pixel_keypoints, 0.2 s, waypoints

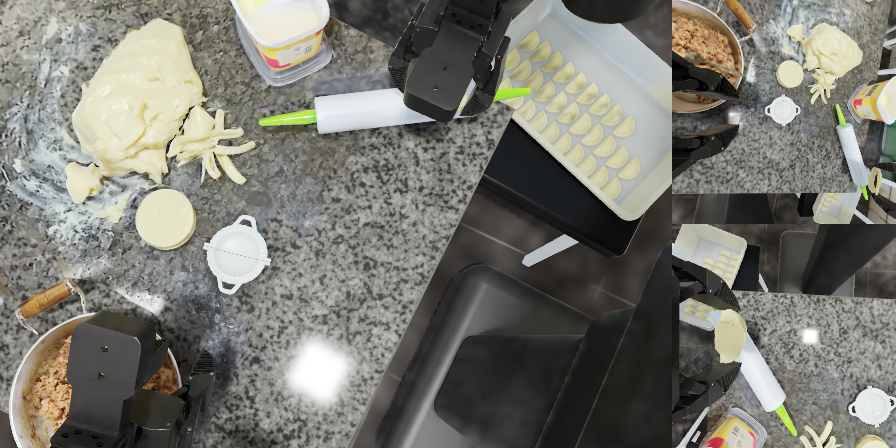R 118 -152 693, -4 32 95, -91 -40 9, 70. L -157 138 594, 11 -27 96, 97 24 -4, 35. Camera 752, 0 -19 -98

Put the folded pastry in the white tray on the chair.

R651186505656304505590261505 L293809500374714500318691500
